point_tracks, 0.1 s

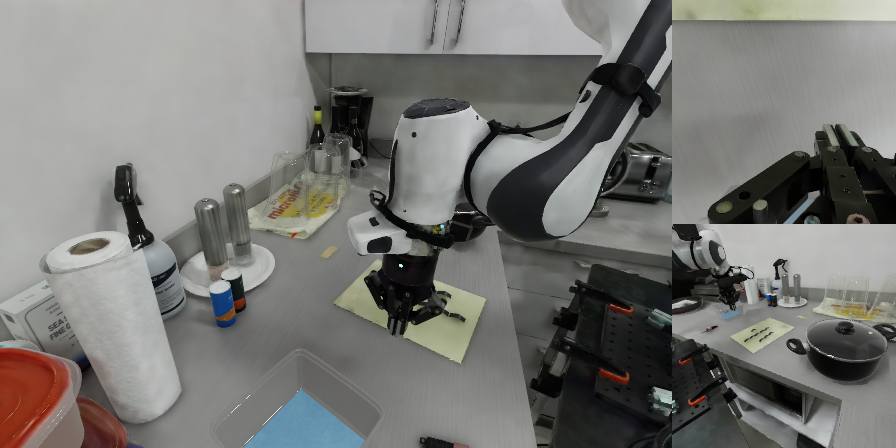R 97 167 522, -4 87 49, 83 31 -47, 6. Camera 495, 1 -88 -47
0: (407.9, 267.7, 0.463)
1: (389.5, 324.4, 0.528)
2: (404.1, 331.6, 0.516)

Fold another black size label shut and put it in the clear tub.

0: (379.3, 275.4, 0.434)
1: (367.4, 336.9, 0.495)
2: (379.1, 343.0, 0.485)
